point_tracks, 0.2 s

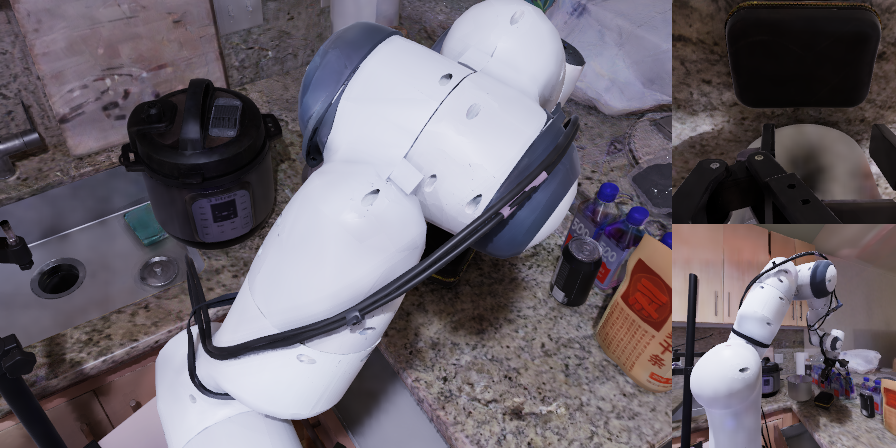R 206 -34 1100, -26 57 78, -50 61 -61, 62. Camera 921, 0 -69 -72
0: (486.2, 159.0, 1.006)
1: (464.4, 190.4, 1.124)
2: (445.9, 218.4, 1.075)

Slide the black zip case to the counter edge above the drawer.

0: (470.6, 167.6, 1.043)
1: (447.6, 194.7, 1.162)
2: (429.9, 220.6, 1.116)
